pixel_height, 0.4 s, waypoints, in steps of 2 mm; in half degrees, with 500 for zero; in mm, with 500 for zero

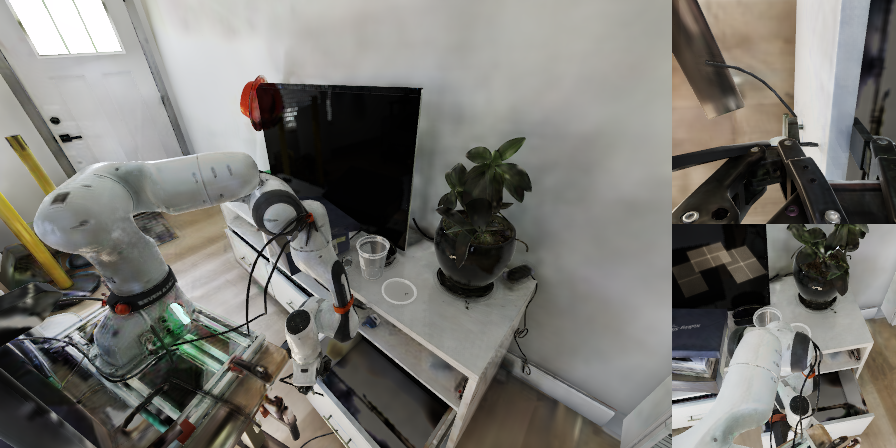R -139 945 485, 3 100 3, 73 -4 69, 40. Camera 1227, -4 53 85, 100 8 0

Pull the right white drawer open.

R316382151500500500501
